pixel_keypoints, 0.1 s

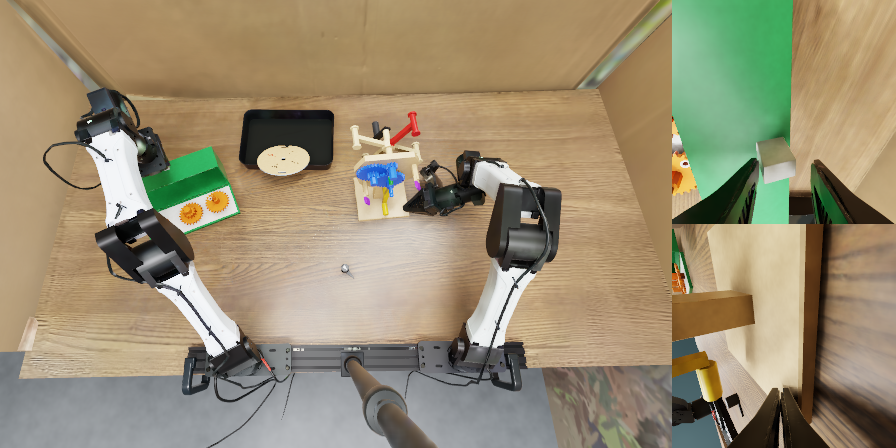R 193 -43 933, -80 24 55, 59 23 77, 0. L -438 -158 859, -10 5 99, -37 -93 1, 33. Camera 893, -1 -33 -94

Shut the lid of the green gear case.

R611466518568487519572491524 L306390513324393512333426511
